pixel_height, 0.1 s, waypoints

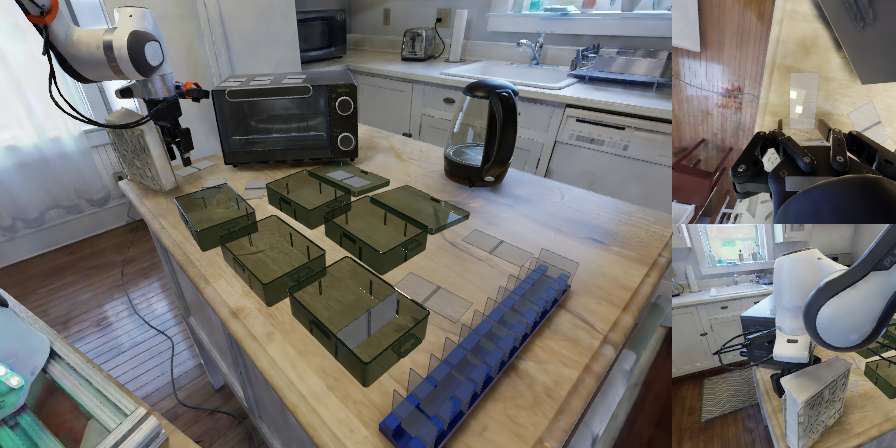R -430 348 874, 0 100 1, 81 1 -59, 66. Camera 384, -2 54 84, 100 4 0

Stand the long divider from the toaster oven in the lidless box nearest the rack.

R183169014500498498499
